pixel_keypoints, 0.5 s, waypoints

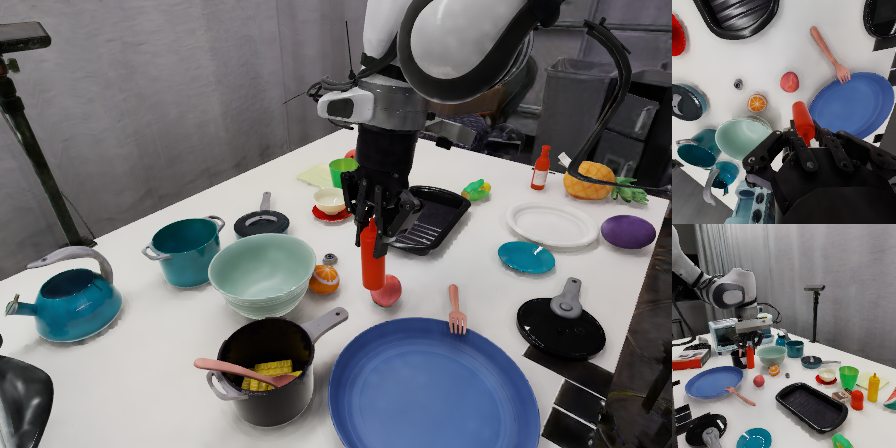R 52 27 587, -8 90 43, 62 39 -68, 33. Camera 487, -3 -84 -53

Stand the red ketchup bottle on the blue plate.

R582513262554642276565659306
